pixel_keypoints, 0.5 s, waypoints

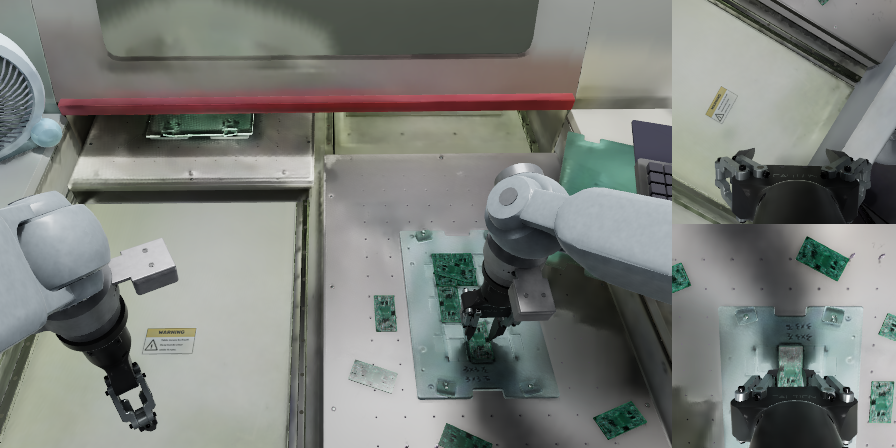R 221 172 876, -1 62 79, -100 0 -2, 33. L -244 213 709, 0 65 76, 51 65 -56, 100. Camera 857, 0 -65 -76

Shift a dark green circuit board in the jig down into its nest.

R661605502664665502622666502 L276685500323820498291696502
